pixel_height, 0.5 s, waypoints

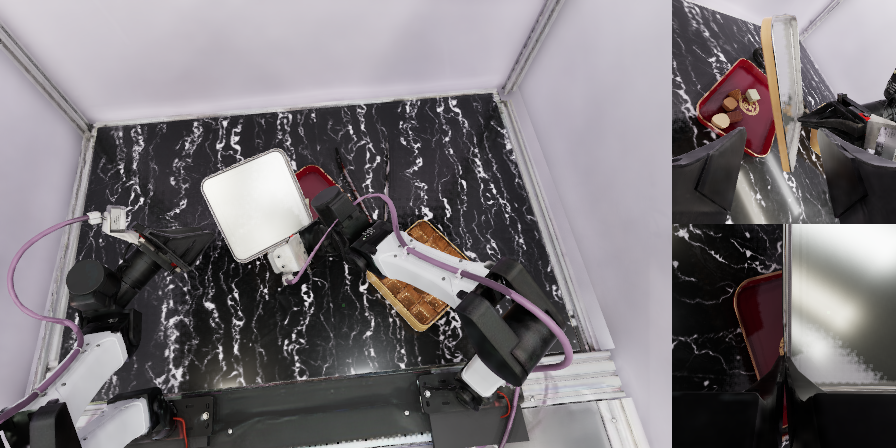R -85 804 341, -74 64 19, -35 -61 71, 2. L -270 718 311, 57 2 82, 61 -68 -41, 64. Camera 915, -1 91 42, 100 1 0

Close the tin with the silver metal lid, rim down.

R294228136507497508498 L212226194504510491499
